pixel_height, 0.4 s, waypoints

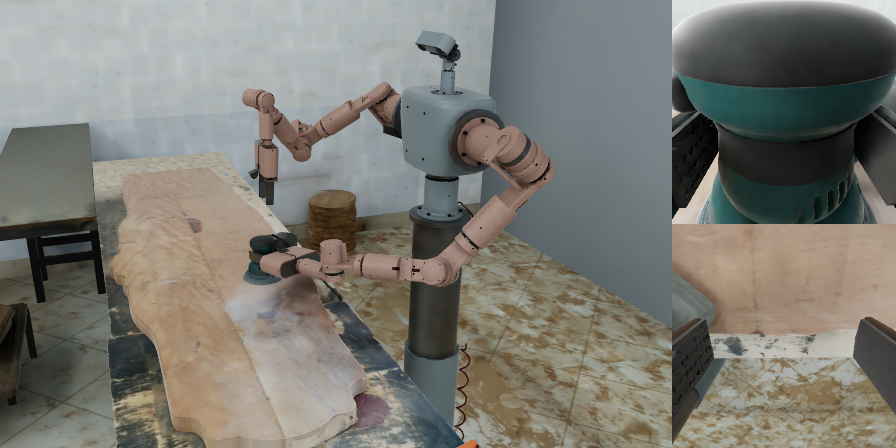R -235 684 2137, -4 100 -2, -35 0 94, 82. L -223 771 1859, -68 10 73, 73 0 68, 65. Camera 886, 0 34 94, 100 0 0

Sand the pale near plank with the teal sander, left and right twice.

L262252115500500500460
